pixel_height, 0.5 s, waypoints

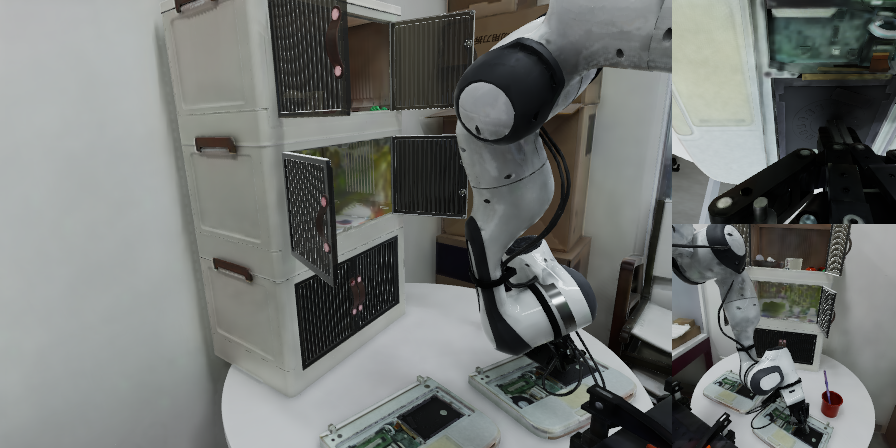R 456 550 762, 42 89 19, -40 -1 91, 0. Camera 580, -2 26 97, 100 6 0

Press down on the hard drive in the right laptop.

R561333101499487500515
